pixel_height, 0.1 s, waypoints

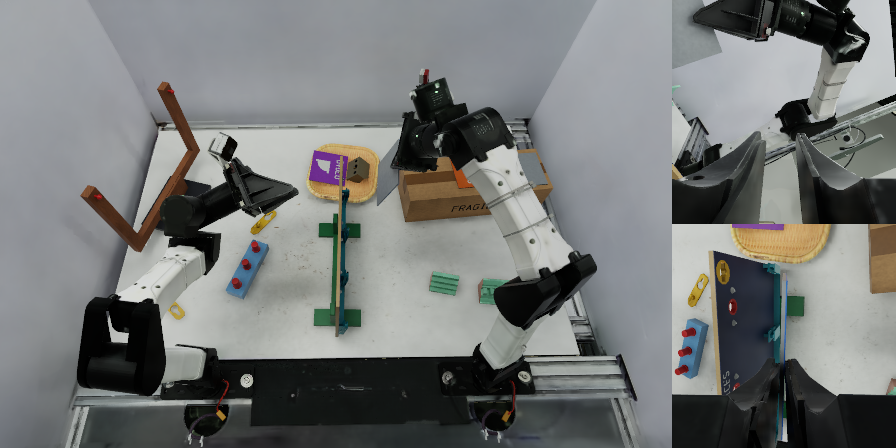R 112 648 526, -25 76 60, 94 34 -4, 3. L -102 608 436, 90 -27 34, -15 -93 -34, 23. Camera 959, -2 86 51, 100 2 0

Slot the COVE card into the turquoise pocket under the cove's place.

R379170242494504486497 L287188350500500500501
